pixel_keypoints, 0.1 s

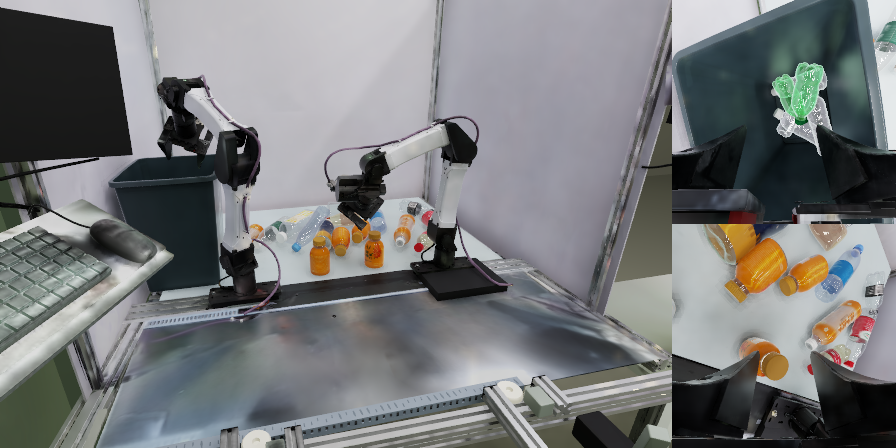R 93 -16 1246, -17 31 94, 59 -73 35, 62. L -459 -199 1181, -23 43 87, 96 26 13, 86. Camera 608, -2 -93 -37

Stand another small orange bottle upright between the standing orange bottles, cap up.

R530476507512505508530488503 L346365500370411500332394500
